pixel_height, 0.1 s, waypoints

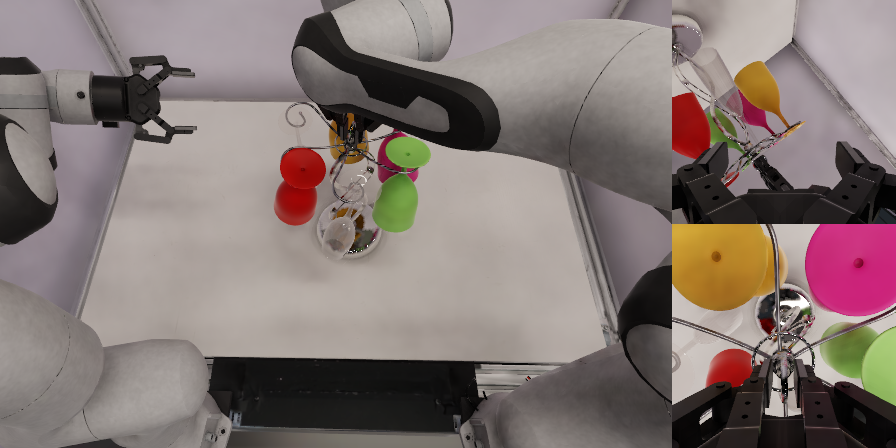R 22 589 517, 0 100 2, 94 1 -35, 17. L -259 599 596, 95 25 19, 1 -63 78, 85. Camera 947, 0 87 50, 100 1 0

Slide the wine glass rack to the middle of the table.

R351136351499500500483 L189111360464485464500
